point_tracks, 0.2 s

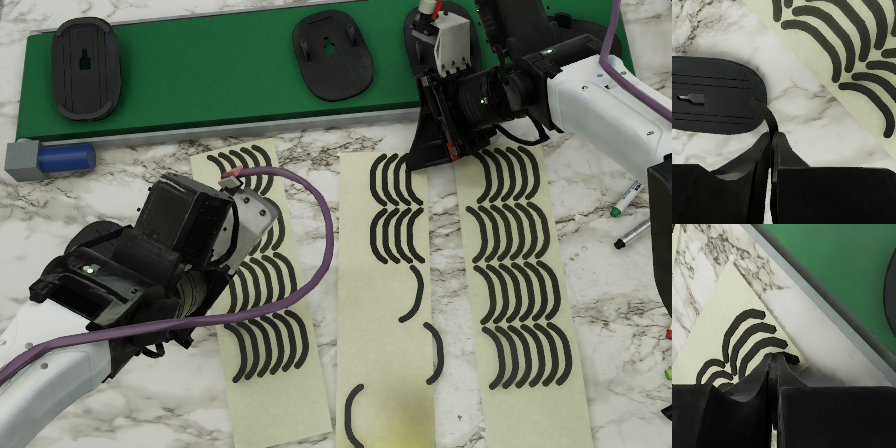R 92 -80 930, -70 16 70, 63 -32 71, 0. L -166 78 827, 3 -6 100, 79 61 1, 4. Camera 852, -9 -38 -92
0: (503.5, 128.9, 0.846)
1: (410.9, 156.9, 0.923)
2: (420.7, 152.4, 0.937)
10: (142.3, 320.2, 0.708)
11: (183.1, 306.8, 0.828)
12: (164.3, 292.5, 0.827)

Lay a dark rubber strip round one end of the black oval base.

0: (502.9, 132.8, 0.849)
1: (412.5, 161.2, 0.929)
2: (422.5, 156.7, 0.942)
10: (125.3, 318.0, 0.718)
11: (173.6, 303.0, 0.837)
12: (159.7, 289.7, 0.837)
